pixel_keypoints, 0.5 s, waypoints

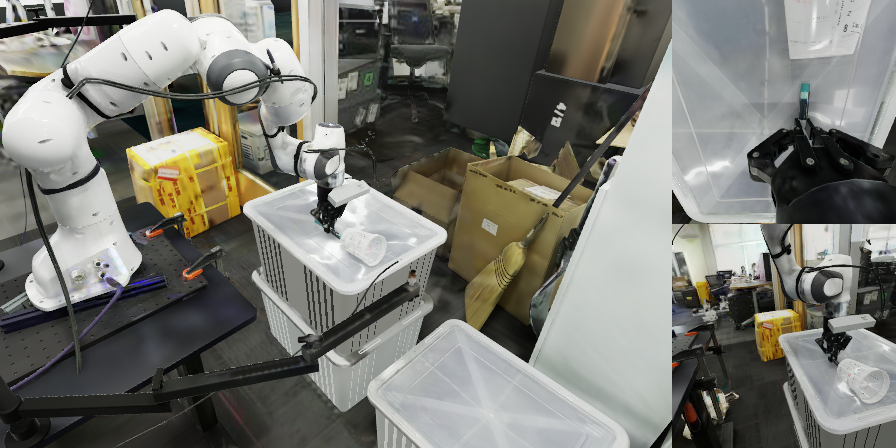R -21 12 1360, -1 83 56, -78 35 -52, 15. Camera 792, 1 -83 -56

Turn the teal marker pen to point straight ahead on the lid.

R492440501495488497489491505
